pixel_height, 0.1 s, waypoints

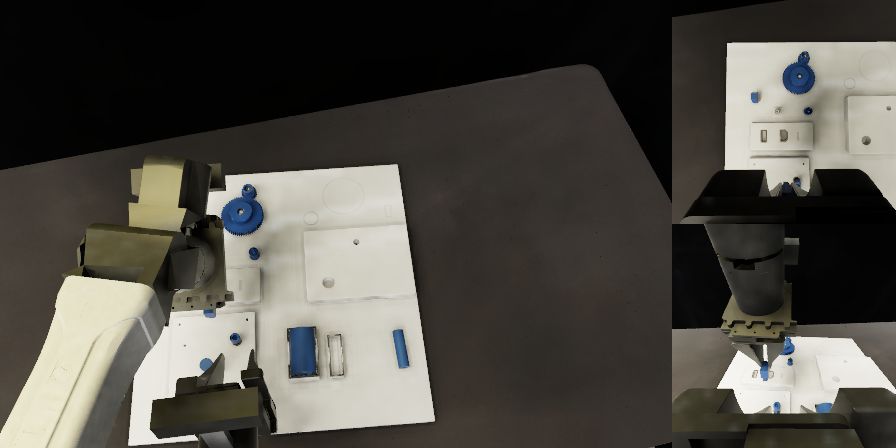R -117 652 150, -11 22 97, 99 -3 12, 33. L -158 647 224, -3 92 39, 100 0 8, 9. Camera 754, 0 89 45, 100 1 0

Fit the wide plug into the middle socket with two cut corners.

R283346123502504504501 L209287099496500503491
